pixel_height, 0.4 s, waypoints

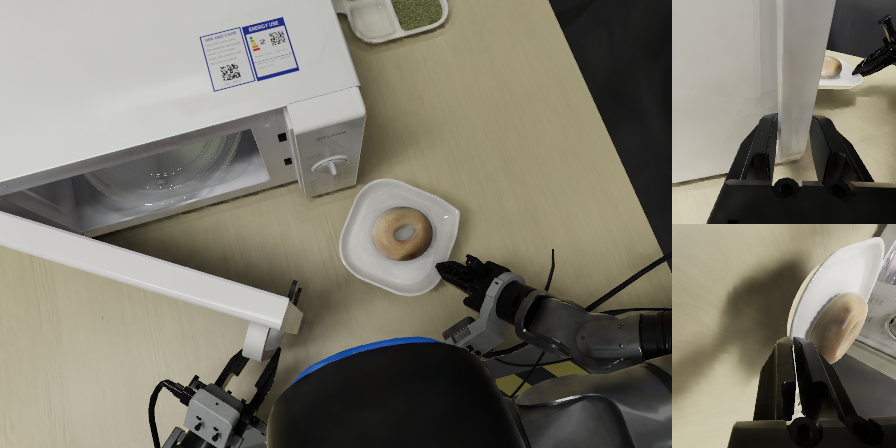R 143 641 102, -57 68 46, -64 -72 28, 3. L -84 596 -2, 49 18 85, 87 -1 -50, 23. Camera 708, 0 97 25, 100 0 0

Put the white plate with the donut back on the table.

R465275058496517498497 L275327112499496501477
